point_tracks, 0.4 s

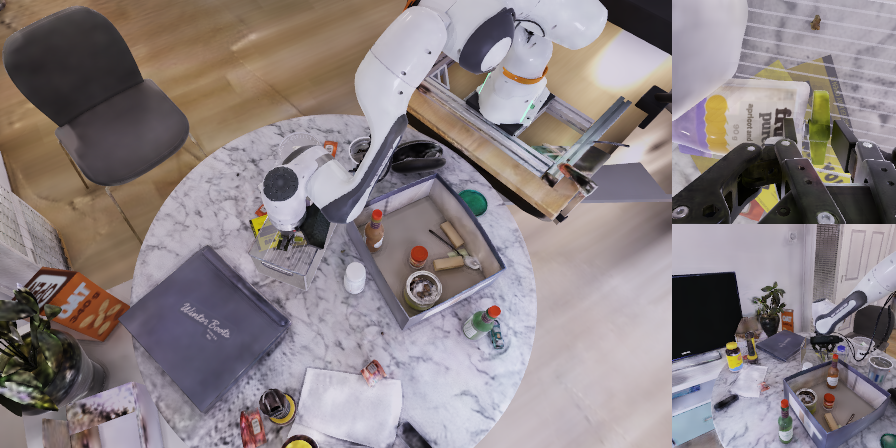R -116 26 1153, -3 30 95, -27 92 -30, 33. Camera 1073, 0 -46 -89
0: (288.9, 219.9, 1.038)
1: (295.2, 224.8, 1.161)
2: (289.3, 243.1, 1.145)

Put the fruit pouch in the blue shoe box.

0: (287.8, 222.4, 1.043)
1: (291.5, 233.1, 1.160)
2: (289.3, 240.1, 1.153)
